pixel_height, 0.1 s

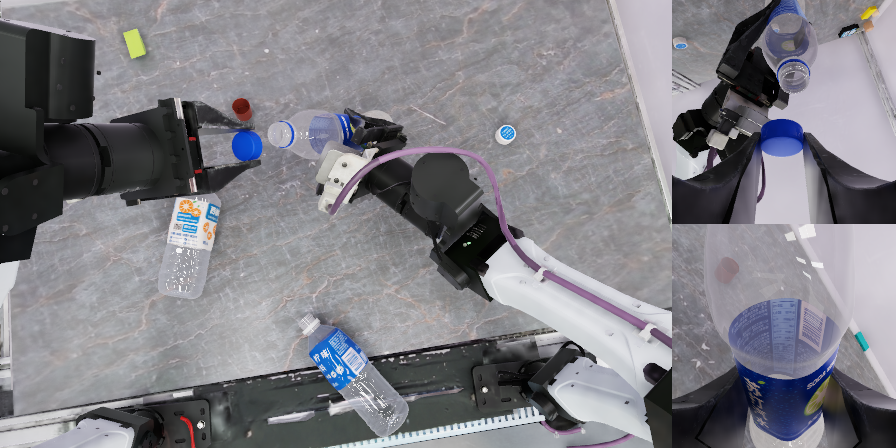R 18 579 232, -74 20 64, 40 -62 67, 47. L -87 434 156, 51 79 34, -14 -31 94, 29. Camera 741, 2 98 18, 100 -2 0

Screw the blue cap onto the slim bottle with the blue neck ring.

R337123187509497508455 L239138323507498495471
